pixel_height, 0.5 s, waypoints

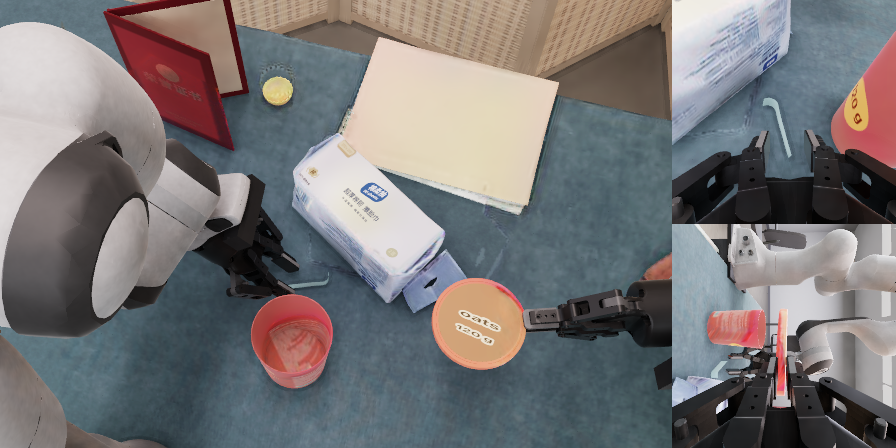R 230 811 218, -100 6 -5, -6 -100 0, 8. L -72 968 323, 62 75 -22, -13 -18 -98, 32. Camera 1005, 0 92 38, 100 0 0

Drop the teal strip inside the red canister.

R540321194500500500492 L295277030500500500499
